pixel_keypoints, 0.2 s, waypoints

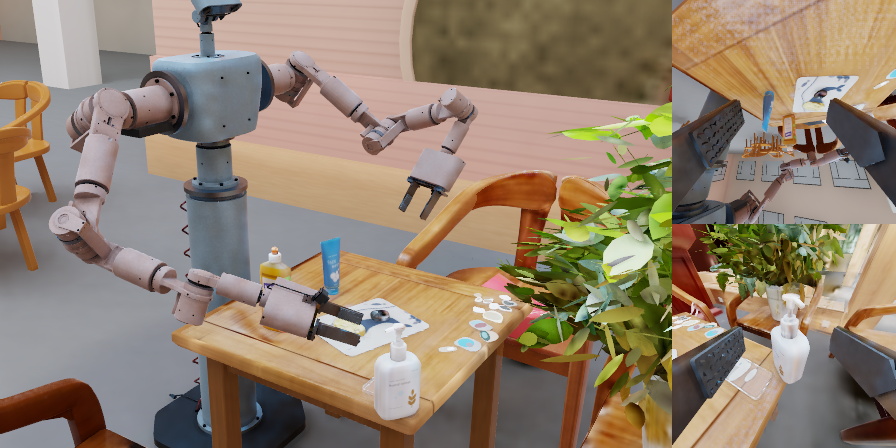R 37 210 1464, 95 32 1, -10 34 -94, 82. L 222 -38 2068, -50 86 -8, 59 27 -76, 82. Camera 888, 0 -94 -34

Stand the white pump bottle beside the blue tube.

L601423500593485499568470502
